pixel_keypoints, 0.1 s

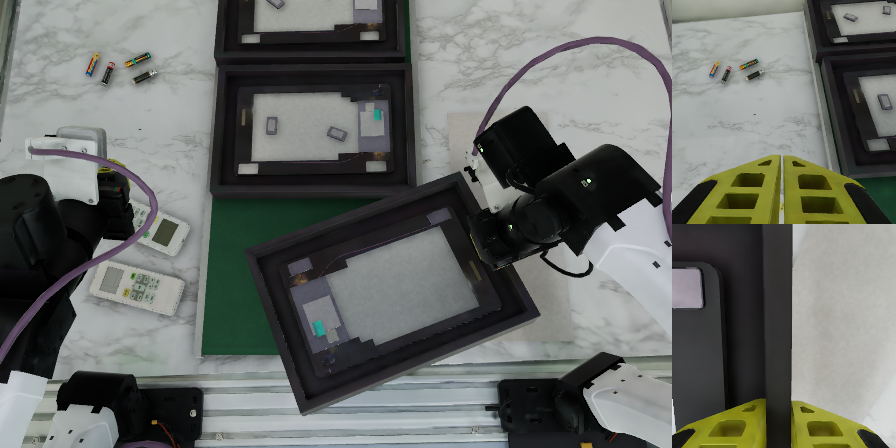R 199 21 738, -7 20 98, 93 -34 14, 11. L -270 -68 704, 7 -67 74, 100 8 -1, 0. Camera 856, -3 -30 -95

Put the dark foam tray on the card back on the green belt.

R671532488629538494644535491 L237518500285417500268415500
